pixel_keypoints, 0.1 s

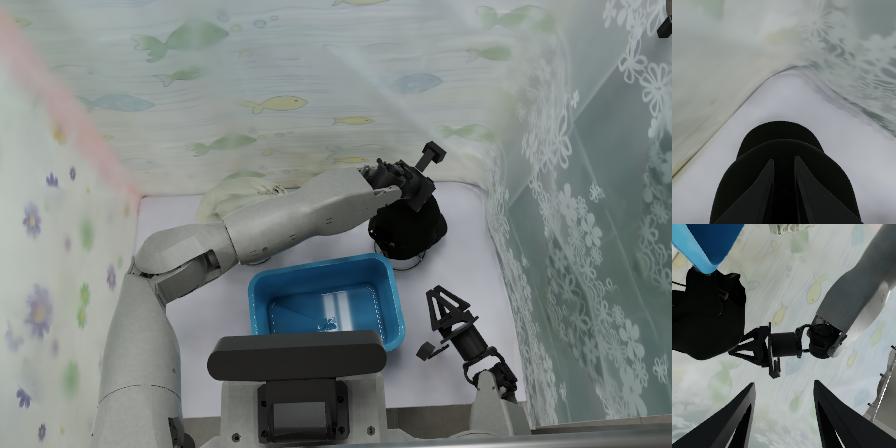R 206 143 1141, -53 -82 23, -44 3 -90, 46. L 201 -84 1268, 51 -1 86, 67 64 -38, 16. Camera 1408, 0 -36 -93

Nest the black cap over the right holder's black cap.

R634676501604598502594606497 L566442500590450503584441498
